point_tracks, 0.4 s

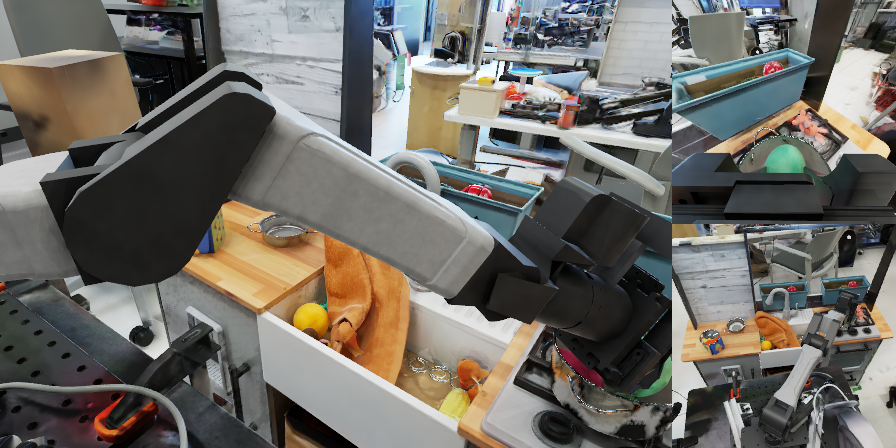R 305 146 471, 86 31 41, 25 46 -85, 47. Camera 599, 0 -88 -47
0: (551.1, 339.5, 0.421)
1: (601.9, 340.7, 0.500)
2: (653.4, 387.3, 0.442)

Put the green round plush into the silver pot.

0: (550.3, 341.7, 0.421)
1: (616.9, 357.2, 0.480)
2: (634.2, 373.2, 0.461)
